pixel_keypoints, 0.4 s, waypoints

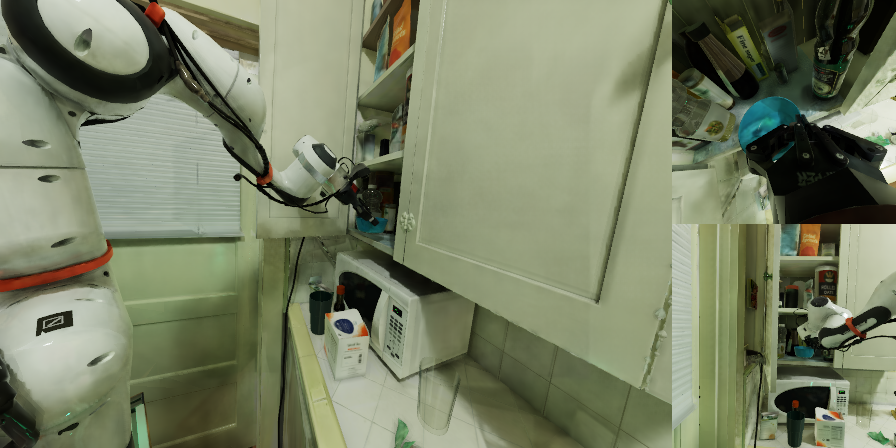R 131 -8 719, 69 67 27, -1 38 -92, 6. Camera 515, 7 -99 -13

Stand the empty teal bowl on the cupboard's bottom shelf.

R531470545553502534554505548
